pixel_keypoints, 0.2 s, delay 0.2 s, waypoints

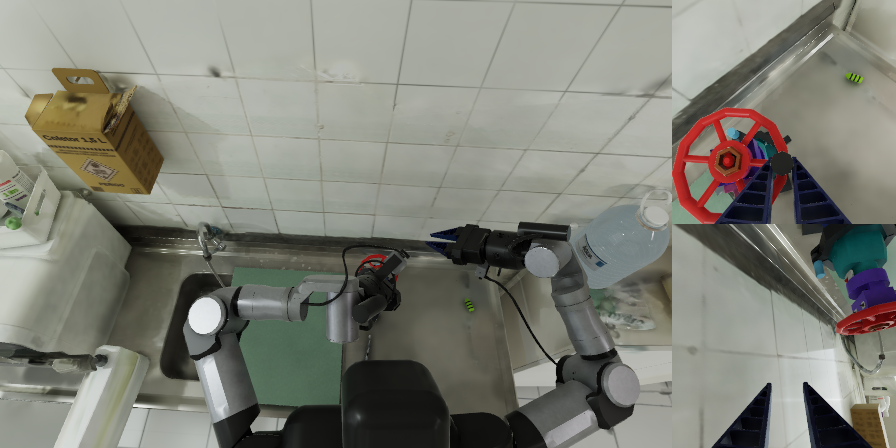R 256 42 975, -68 -5 73, -56 67 -48, 28. L 145 156 960, 50 -6 86, 68 64 -36, 17. Camera 1170, -1 -48 -88

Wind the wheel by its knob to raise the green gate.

R638529500600512502590535498 L542590512564581513556571509
